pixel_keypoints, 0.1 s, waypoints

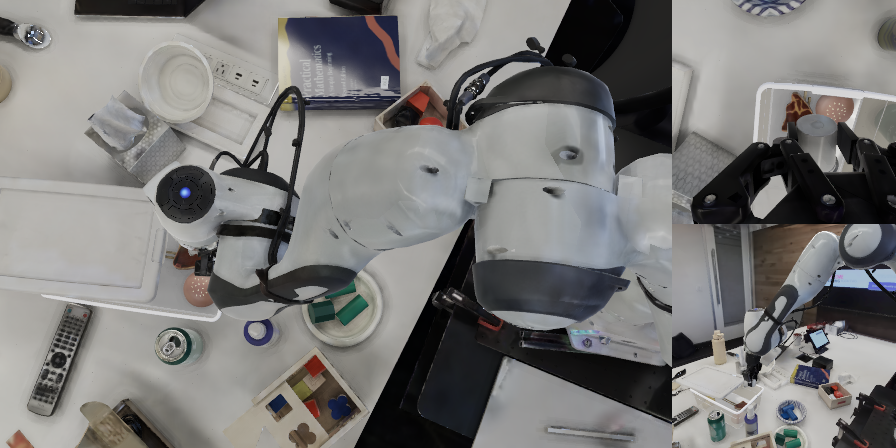R -206 27 1096, -9 18 98, -4 98 -19, 41. Camera 1264, 0 -20 -98

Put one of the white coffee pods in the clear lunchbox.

R348537520361545515359563521
